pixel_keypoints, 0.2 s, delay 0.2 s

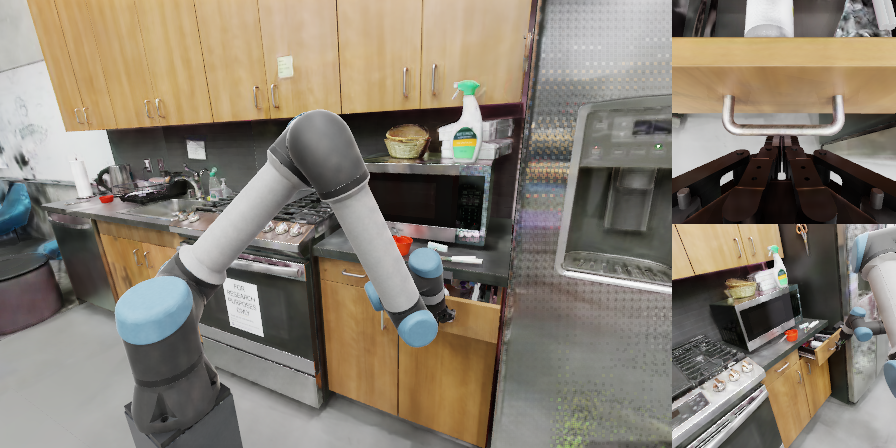R 290 289 962, 27 70 66, 88 9 -46, 1. Camera 483, -6 -95 -31

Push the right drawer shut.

R596607524597637522601639526
